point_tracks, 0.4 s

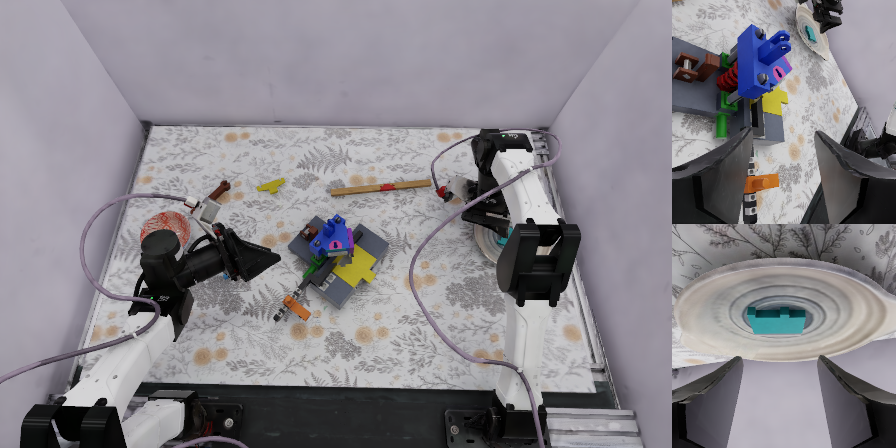R 400 -4 948, 26 54 80, 42 -81 41, 60. L -133 56 783, 82 -40 41, 49 12 -86, 51. Camera 909, 0 -46 -89
0: (508.8, 191.5, 0.852)
1: (500.5, 236.2, 0.931)
2: (508.7, 208.9, 0.964)
10: (210.3, 280.9, 0.735)
11: (274.8, 256.2, 0.753)
12: (262.4, 249.4, 0.814)

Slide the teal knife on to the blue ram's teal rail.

0: (509.0, 191.3, 0.849)
1: (500.3, 235.9, 0.929)
2: (508.3, 208.9, 0.962)
10: (210.3, 280.8, 0.734)
11: (274.8, 256.2, 0.752)
12: (262.4, 249.5, 0.814)
